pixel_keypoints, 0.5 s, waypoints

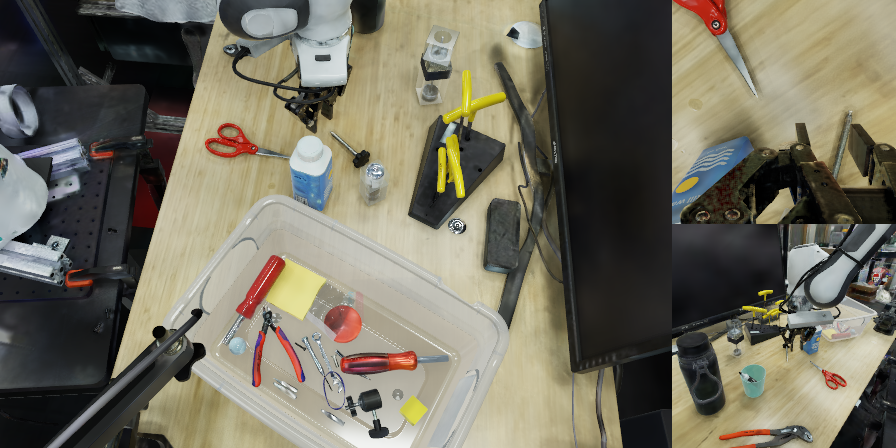R -29 -182 925, -4 47 88, 66 -65 38, 35. Camera 815, 0 -45 -89

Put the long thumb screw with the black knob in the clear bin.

R521272492505364488527344485
